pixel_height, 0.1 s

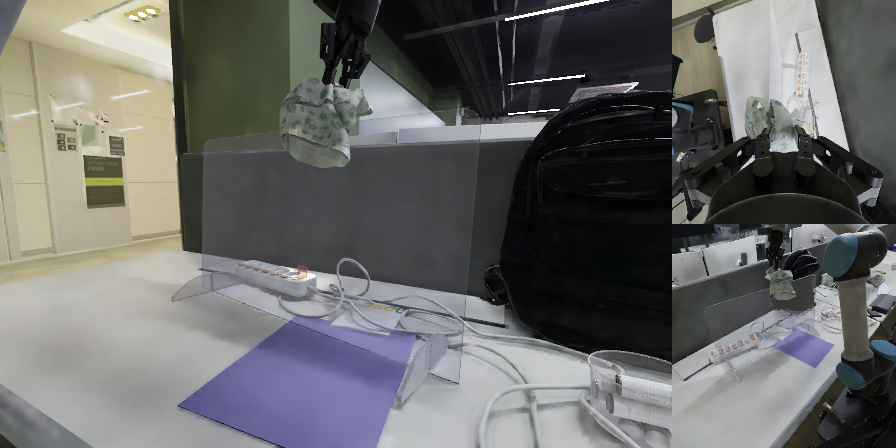R -2 -191 681, -30 95 5, 62 15 77, 35. Camera 295, 0 13 99, 100 -1 0

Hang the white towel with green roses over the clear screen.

R338086482498500502465
